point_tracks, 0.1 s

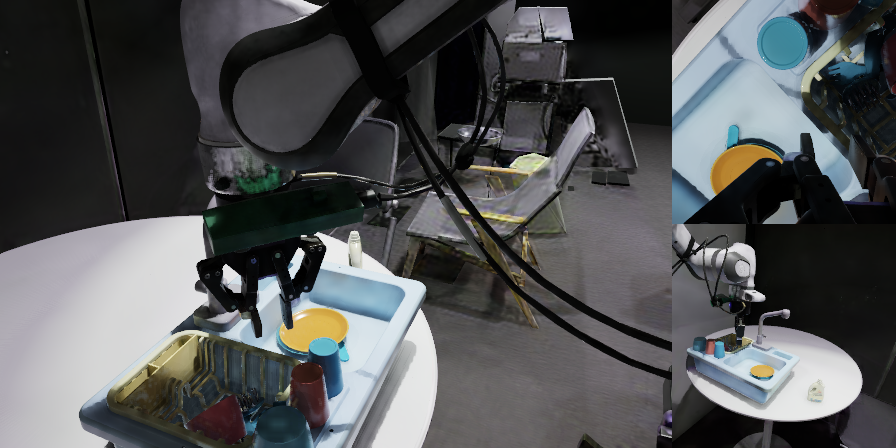R -73 108 585, 6 90 43, -93 21 -30, 28. Camera 497, 0 -90 -43
0: (257.8, 224.7, 0.533)
1: (291.8, 314.4, 0.592)
2: (250.8, 325.7, 0.578)

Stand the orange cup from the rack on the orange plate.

0: (219.8, 251.1, 0.522)
1: (261.8, 338.9, 0.581)
2: (219.9, 354.4, 0.563)
